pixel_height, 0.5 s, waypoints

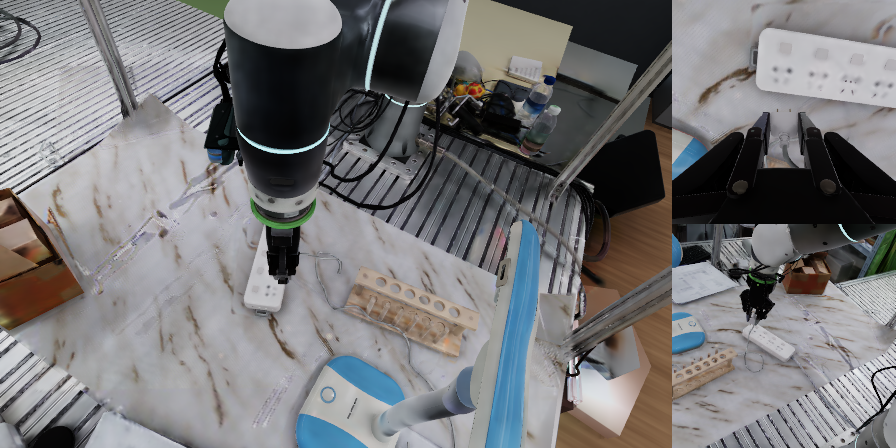R -26 581 329, 1 100 1, -4 -1 100, 24. Camera 692, 9 79 60, 99 -12 0

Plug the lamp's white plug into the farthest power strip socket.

R268280067501518501476
